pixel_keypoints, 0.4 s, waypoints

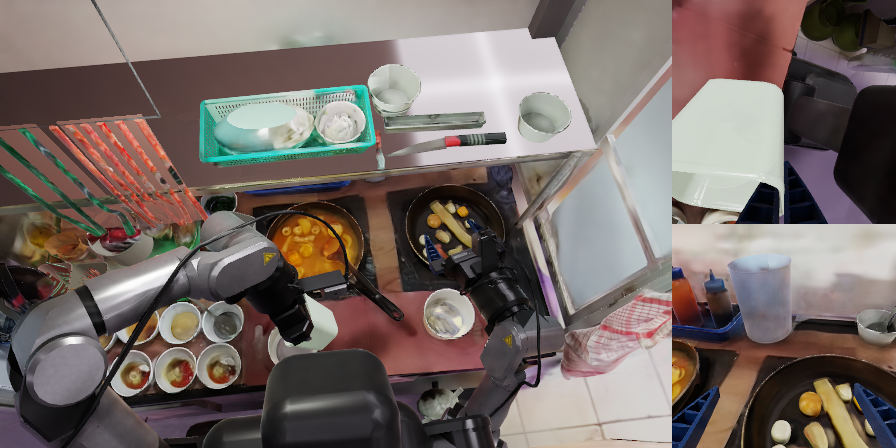R 247 18 1022, -35 -68 65, 93 -31 18, 101. L -56 210 880, 32 62 72, 36 63 -69, 3. Camera 1089, -2 -41 -91

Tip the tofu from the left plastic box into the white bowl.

L431636531474680516471670513
